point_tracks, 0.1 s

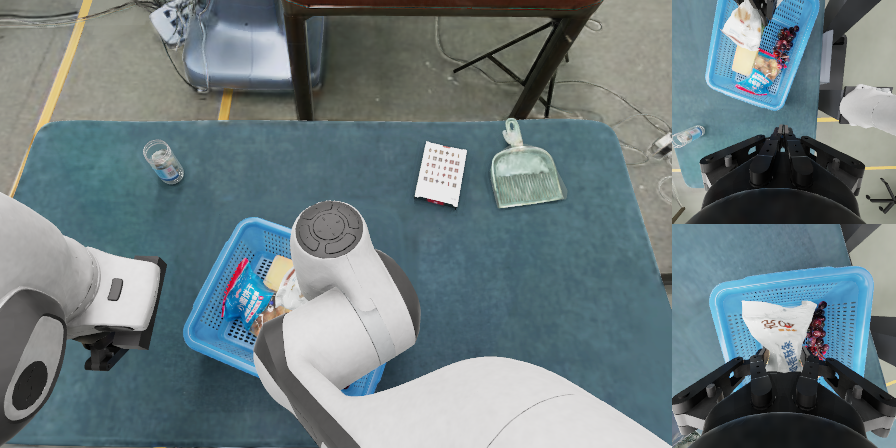R -10 137 732, -1 41 91, -47 81 -36, 49. L -264 136 565, -2 42 91, -4 91 -42, 1. Camera 862, -1 -40 -92
0: (329.9, 284.7, 0.623)
1: (339.6, 286.8, 0.745)
2: (320.7, 321.9, 0.720)
10: (89.2, 304.6, 0.456)
11: (133.4, 335.5, 0.561)
12: (137.3, 319.2, 0.570)

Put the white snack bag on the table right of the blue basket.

0: (361.2, 271.4, 0.574)
1: (361.0, 286.5, 0.688)
2: (353.2, 302.3, 0.678)
10: (89.2, 304.6, 0.456)
11: (133.5, 335.2, 0.561)
12: (137.2, 319.6, 0.570)
